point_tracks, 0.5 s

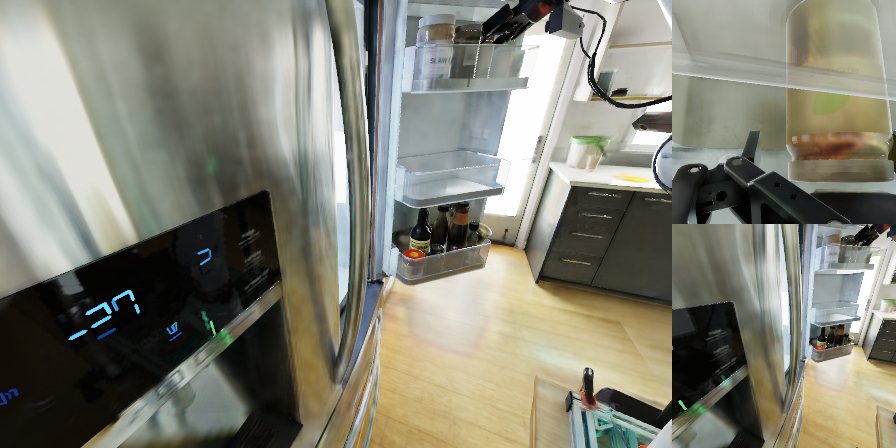R 380 -462 708, -48 22 85, -80 27 -53, 88. Camera 607, -3 -90 -43
0: (530.4, 7.3, 0.607)
1: (490.6, 49.8, 0.737)
2: (469.3, 46.9, 0.680)

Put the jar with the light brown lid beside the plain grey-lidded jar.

0: (528.9, 6.4, 0.602)
1: (485.1, 48.6, 0.721)
2: (472.1, 47.1, 0.686)
